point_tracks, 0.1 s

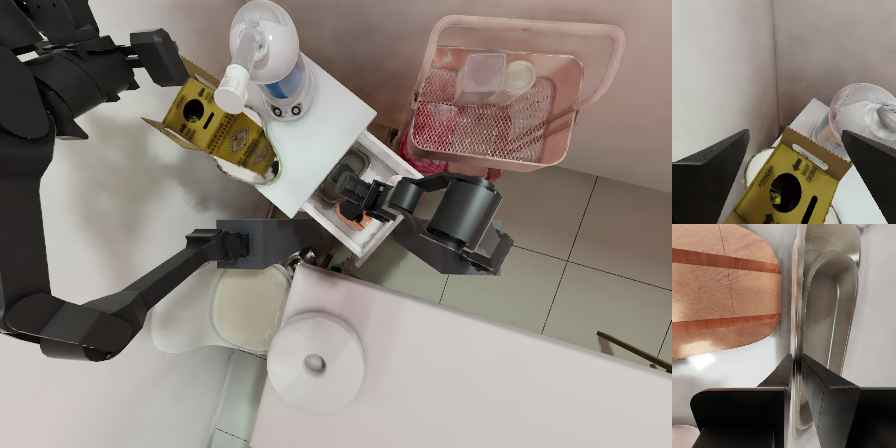R 51 -120 737, -28 -34 90, -71 -55 -43, 6. L -304 -281 371, 9 -76 64, 99 2 -12, 85. Camera 615, -11 3 -99
0: (366.9, 195.1, 0.629)
1: (354.7, 188.9, 0.743)
2: (349.3, 183.9, 0.732)
10: (89.7, 75.9, 0.294)
11: (177.0, 47.3, 0.365)
12: (118.2, 52.0, 0.377)

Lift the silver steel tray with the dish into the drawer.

0: (365.5, 194.8, 0.647)
1: (352.8, 187.5, 0.758)
2: (348.7, 183.7, 0.749)
10: (90.0, 76.2, 0.294)
11: (177.1, 47.4, 0.365)
12: (118.3, 52.1, 0.377)
